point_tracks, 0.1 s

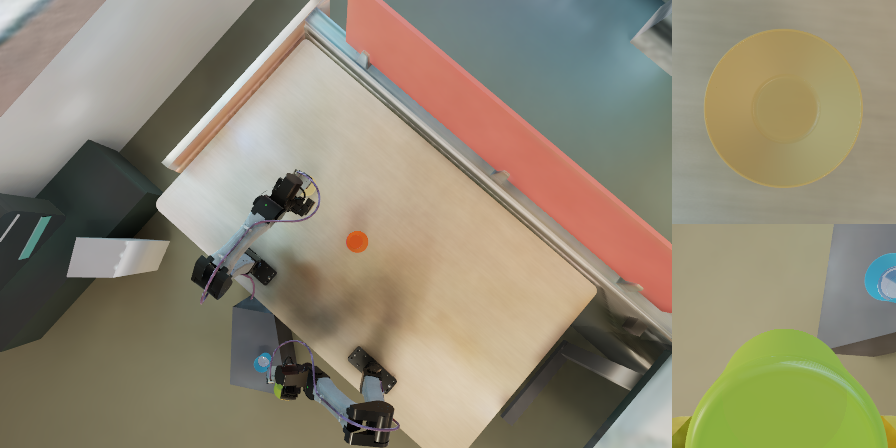R -193 597 1231, -53 54 66, 2 -77 64, 60. L -136 -110 1178, 25 -29 92, 81 59 -3, 92. Camera 1300, 0 -5 -100
0: (299.1, 376.2, 1.153)
1: (283.0, 395.5, 1.205)
2: (285.6, 372.3, 1.257)
10: (284.9, 200.8, 1.067)
11: (310.7, 202.4, 1.176)
12: (285.5, 184.1, 1.180)

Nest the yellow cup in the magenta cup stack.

0: (295.5, 376.9, 1.187)
1: (281.9, 392.5, 1.253)
2: (283.2, 370.9, 1.294)
10: (284.9, 200.8, 1.067)
11: (310.8, 202.5, 1.176)
12: (285.4, 184.0, 1.180)
